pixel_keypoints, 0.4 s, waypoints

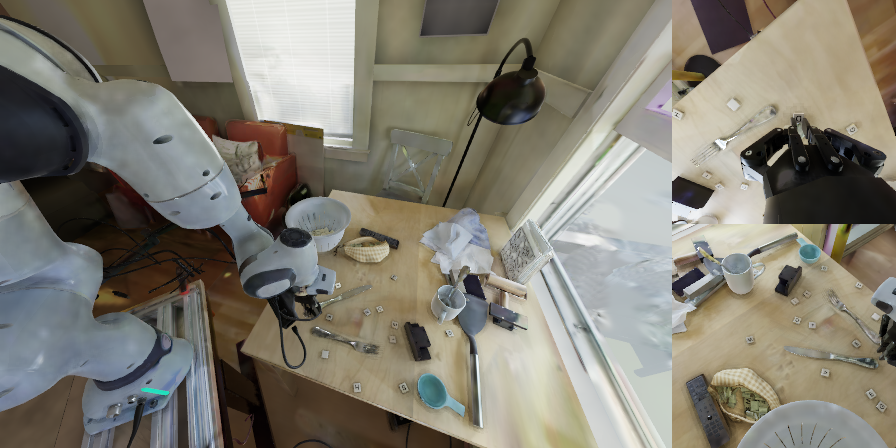R -89 282 686, 1 74 67, -62 -52 59, 17. Camera 709, -2 -73 -68

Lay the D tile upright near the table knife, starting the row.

R454600521461632527459625514
